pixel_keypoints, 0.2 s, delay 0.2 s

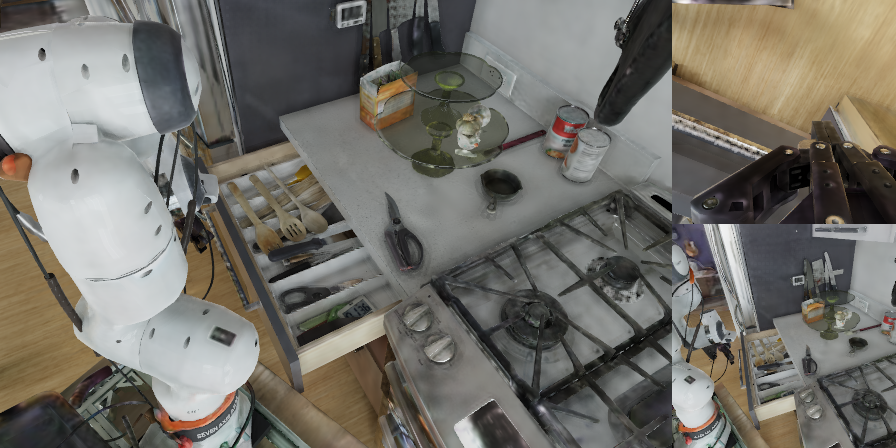R -316 55 1075, 6 63 78, -79 -44 42, 0. Camera 779, 0 -66 -75

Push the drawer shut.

R351490524369542520362534523
